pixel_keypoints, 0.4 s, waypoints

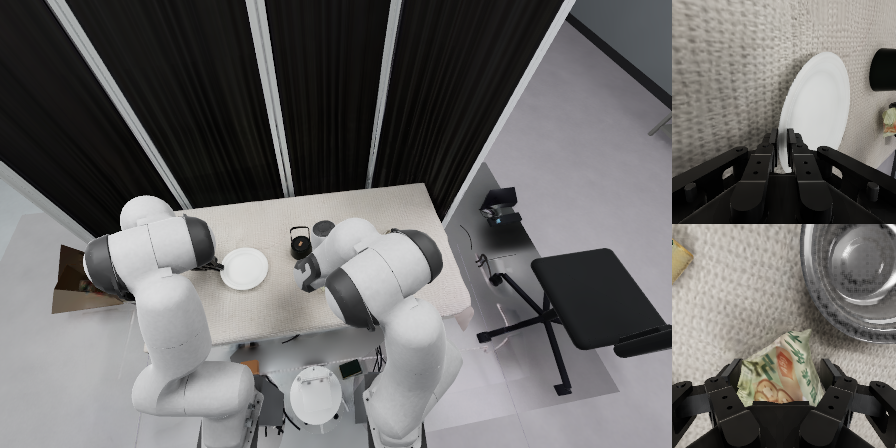R -29 197 1194, 2 56 83, 41 75 -52, 72. L -447 164 1182, 62 39 69, 78 -41 -47, 9. Camera 1133, 2 -55 -84

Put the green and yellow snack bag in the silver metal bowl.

R496543457499555462508587443 L346551511380560496379562495
